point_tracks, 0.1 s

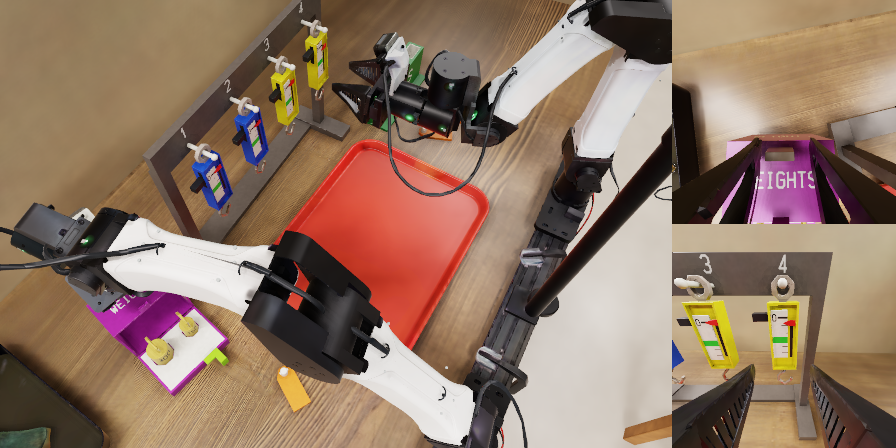R 18 -246 822, -87 -42 25, 49 -75 44, 56. L -332 77 746, -34 16 93, 68 -64 36, 48. Camera 794, 0 -51 -86
0: (411.5, 103.4, 0.791)
1: (335.3, 91.9, 0.805)
2: (357.3, 63.9, 0.838)
10: (111.9, 268.5, 0.635)
11: (137.0, 259.8, 0.758)
12: (99.4, 290.3, 0.734)

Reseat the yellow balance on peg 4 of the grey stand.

0: (411.6, 103.4, 0.791)
1: (335.3, 92.1, 0.805)
2: (357.6, 63.6, 0.839)
10: (110.0, 289.3, 0.602)
11: (133.3, 273.6, 0.726)
12: (90.4, 310.3, 0.697)
